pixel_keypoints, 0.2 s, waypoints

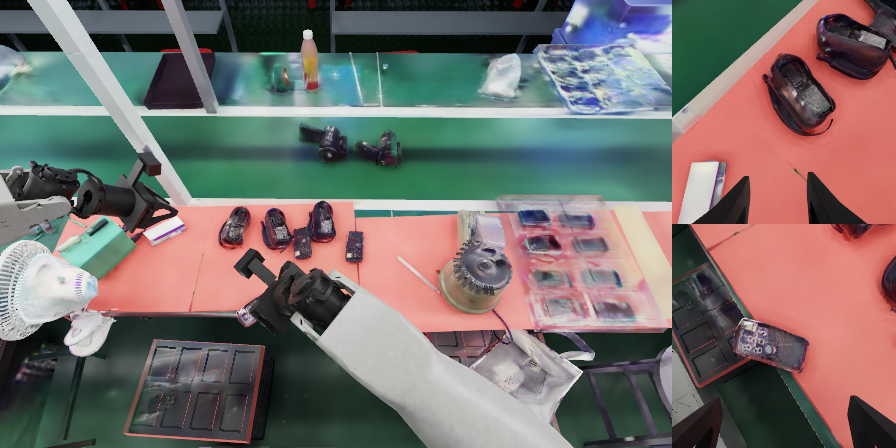R -125 139 648, -49 16 86, 55 -71 44, 69. L -356 -32 707, 43 8 90, 69 61 -39, 31. Camera 766, 0 -53 -85

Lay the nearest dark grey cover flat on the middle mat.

R469598584436641563451585562 L275463500340488498326465502
